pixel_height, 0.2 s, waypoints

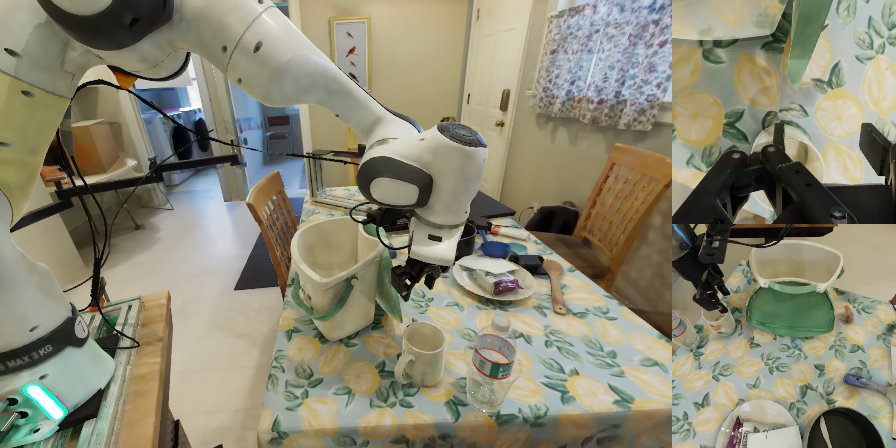R 143 406 514, -7 96 26, 89 -6 45, 56. Camera 577, -3 43 90, 100 6 0

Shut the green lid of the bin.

R403286172517502506501
